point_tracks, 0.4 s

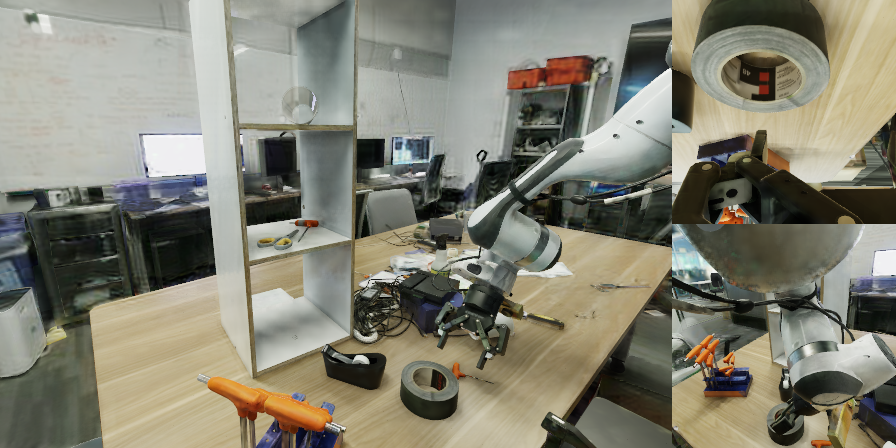R 264 291 707, -48 85 -21, 65 19 -73, 88. Camera 590, 0 -97 -26
0: (479.7, 308.4, 0.731)
1: (436.2, 347.1, 0.746)
2: (482.7, 371.7, 0.667)

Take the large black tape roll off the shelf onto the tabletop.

0: (479.6, 307.7, 0.731)
1: (436.1, 346.5, 0.747)
2: (482.7, 371.1, 0.667)
